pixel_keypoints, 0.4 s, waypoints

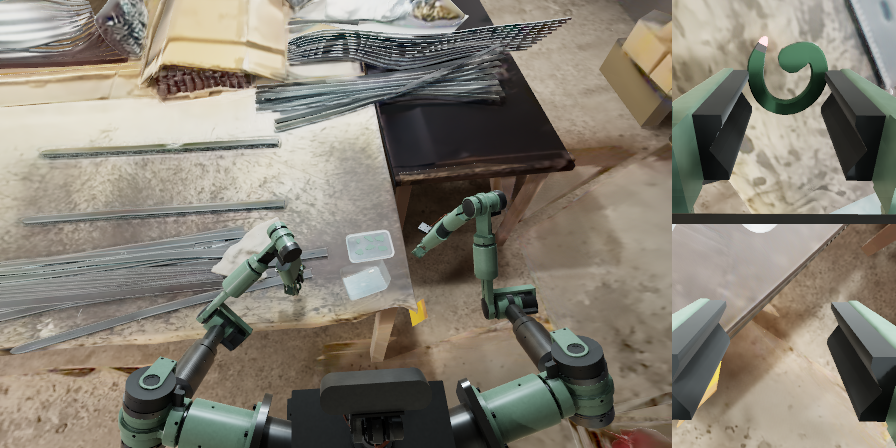R 287 77 1361, -21 36 91, 63 -66 41, 48. L -130 208 1361, 9 57 81, 30 -79 53, 34. Camera 1321, -2 -55 -84

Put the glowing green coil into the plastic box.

R600516500578546499591523502 L455560483464578482459595486
